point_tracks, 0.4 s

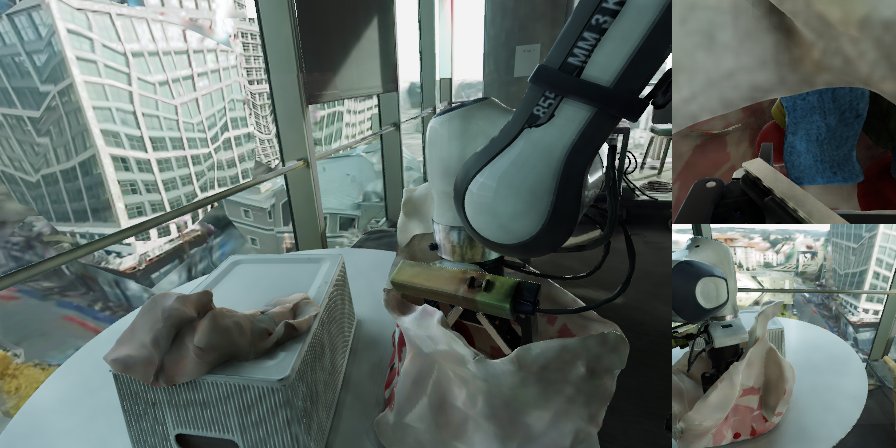R 204 190 503, 19 93 30, -73 -8 68, 81. Camera 470, -11 -93 -34
0: (473.4, 283.3, 0.467)
1: (517.6, 370.8, 0.468)
2: (445.8, 346.8, 0.538)

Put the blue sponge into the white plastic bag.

0: (476.0, 229.6, 0.429)
1: (516.2, 325.9, 0.437)
2: (445.0, 297.0, 0.513)
